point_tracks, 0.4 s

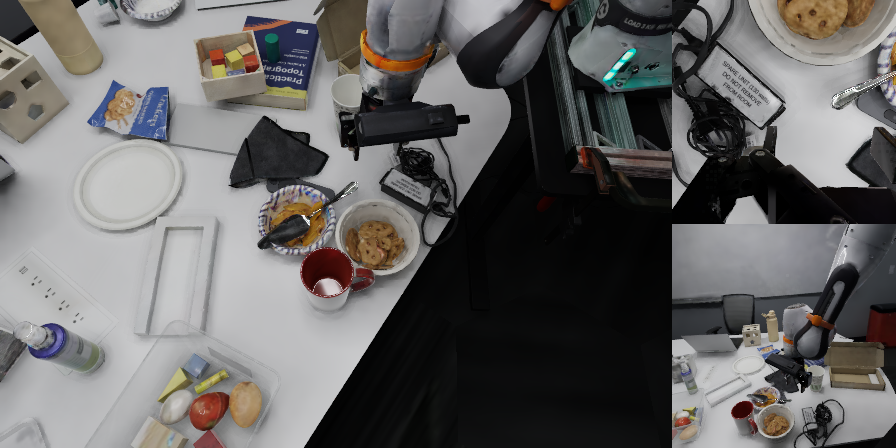R 71 -125 783, -3 48 88, -99 12 -10, 71. Camera 785, 1 -46 -89
0: (385.0, 104.1, 0.678)
1: (401.4, 150.3, 0.787)
2: (351.0, 155.8, 0.778)

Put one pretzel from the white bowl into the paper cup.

0: (383.8, 148.6, 0.678)
1: (401.0, 188.8, 0.787)
2: (349.8, 190.5, 0.782)
